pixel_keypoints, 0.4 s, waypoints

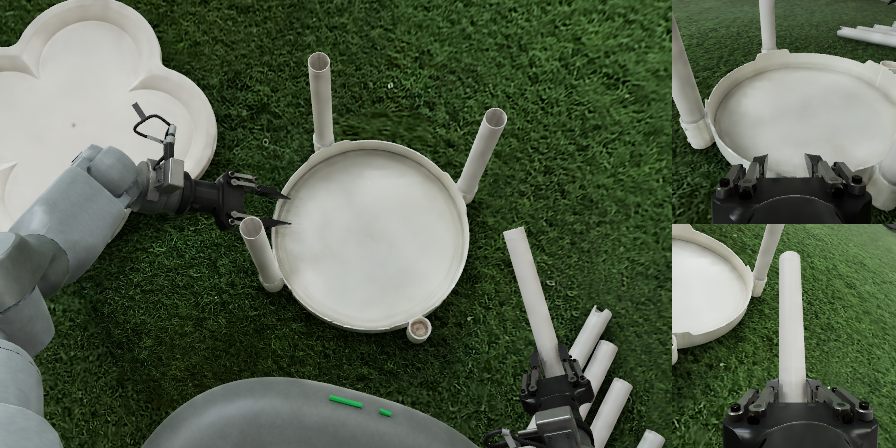R 301 174 1110, 13 -48 87, 91 -28 -29, 28. L -84 -22 1267, 83 13 55, 4 96 -29, 41. Camera 1244, 0 -29 -96

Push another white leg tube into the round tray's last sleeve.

R752759466715671462722655466 L382463500449509499448451501
